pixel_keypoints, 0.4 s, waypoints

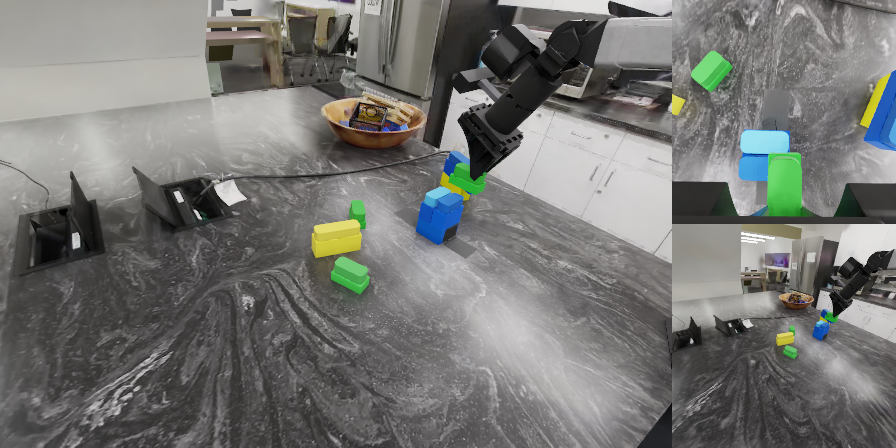R 276 -98 672, -36 50 79, 75 -35 56, 24. Camera 454, 5 -82 -58

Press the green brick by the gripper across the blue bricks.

R680363522632431530638427509
